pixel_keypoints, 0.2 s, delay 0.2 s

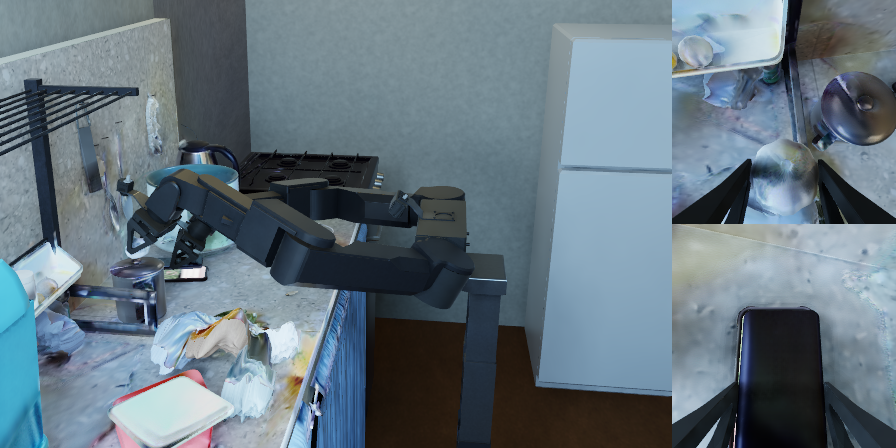R -418 94 2011, -63 75 21, -11 -35 93, 64. L -411 42 1609, -58 69 43, 28 -32 90, 50. Base. Camera 822, 0 -94 -34

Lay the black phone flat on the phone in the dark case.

R367511503339567513341557494 L332470500307527488300534512 B500500500
